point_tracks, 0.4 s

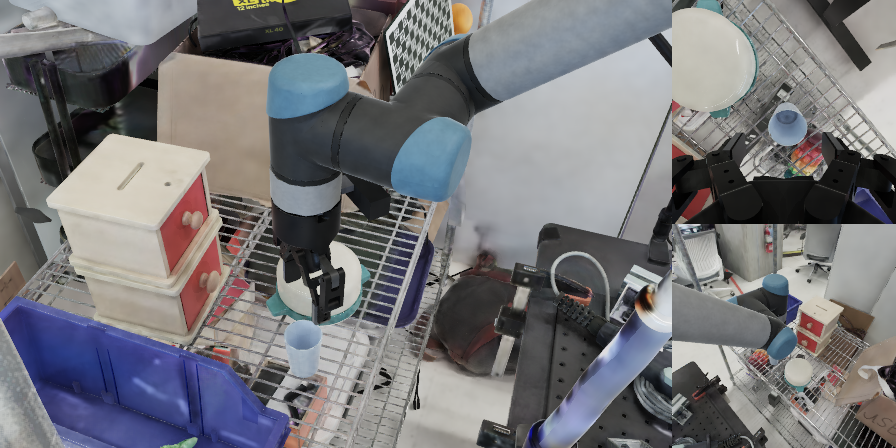R -36 84 817, -3 75 66, 48 59 -65, 68. Camera 741, 0 -74 -67
0: (306.4, 218.5, 0.738)
1: (290.3, 270.5, 0.845)
2: (323.5, 318.1, 0.788)

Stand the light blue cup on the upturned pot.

0: (298.6, 238.8, 0.743)
1: (287.2, 287.1, 0.852)
2: (319.7, 335.1, 0.795)
